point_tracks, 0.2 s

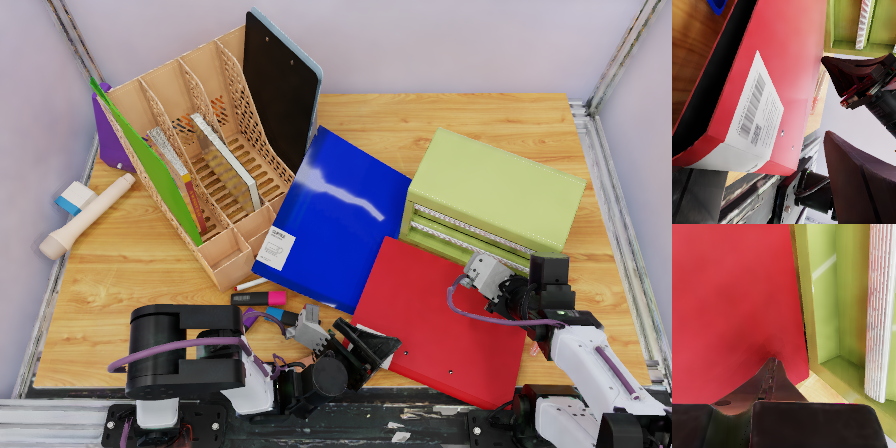R 331 142 1015, -15 -11 98, 53 -85 -2, 0. L 85 221 949, 63 -42 65, 32 -63 -71, 66. Camera 972, -1 -51 -86
0: (546.2, 317.5, 0.897)
1: (509.5, 304.1, 1.015)
2: (515.2, 295.1, 1.015)
10: (341.4, 391.8, 0.870)
11: (393.8, 337.8, 0.919)
12: (375.1, 360.5, 0.979)

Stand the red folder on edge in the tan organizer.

0: (545.9, 320.1, 0.898)
1: (508.9, 308.6, 1.016)
2: (514.4, 299.6, 1.017)
10: (348.3, 389.4, 0.871)
11: (401.4, 336.0, 0.916)
12: (382.7, 358.3, 0.978)
